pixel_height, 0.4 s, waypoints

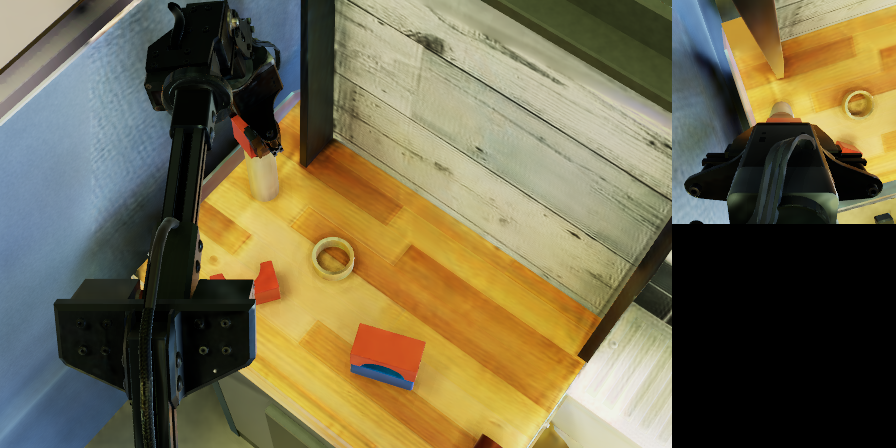R -73 721 458, 14 99 8, 57 -1 -82, 29. Camera 843, 0 89 45, 100 0 0

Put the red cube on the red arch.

R291274137502467501471
